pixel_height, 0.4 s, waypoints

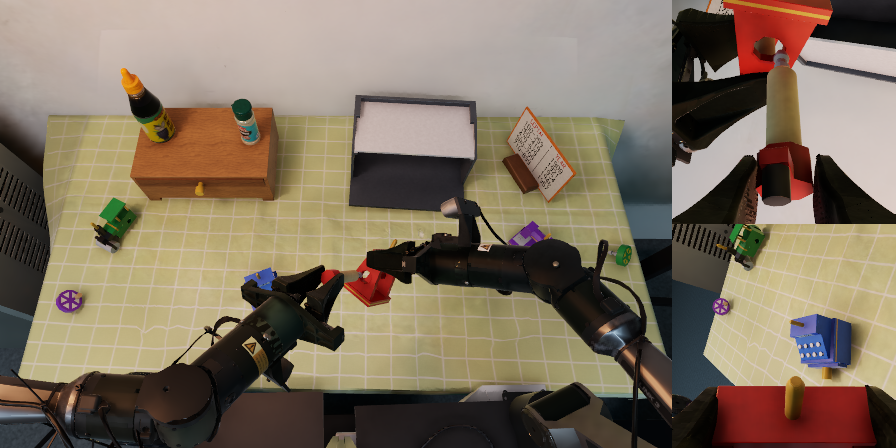R 66 616 218, -83 51 24, 56 77 30, 58. L -18 548 164, 59 41 69, -80 33 50, 22. Camera 861, -1 91 40, 100 1 0

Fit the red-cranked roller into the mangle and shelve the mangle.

R386258245500500500459 L333281308500502498478
